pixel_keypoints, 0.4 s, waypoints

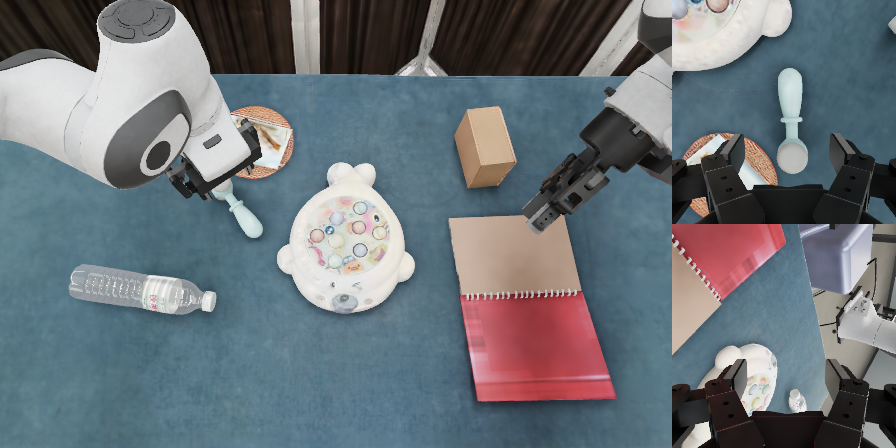R 270 -11 657, -61 71 36, -25 26 -93, 60. L -169 -69 752, 4 37 93, -80 57 -19, 65. Camera 815, 2 -37 -93

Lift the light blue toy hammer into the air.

R766392496690485491700503480 L362357541358442532404396537
